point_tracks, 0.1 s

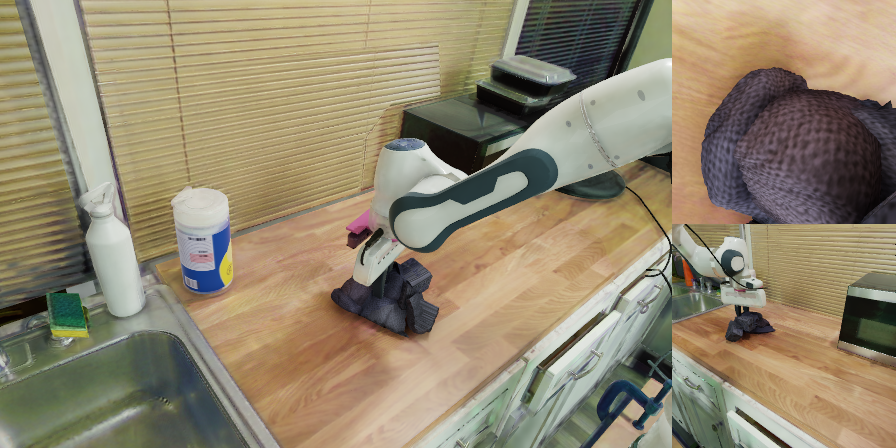R 92 145 939, -6 84 54, 55 -42 72, 13. Camera 674, 7 -83 -55
0: (386.9, 246.7, 0.874)
1: (375.9, 297.4, 0.927)
2: (383.6, 288.9, 0.951)

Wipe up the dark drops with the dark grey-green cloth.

0: (365.2, 251.9, 0.856)
1: (357.0, 301.3, 0.915)
2: (361.9, 295.9, 0.929)
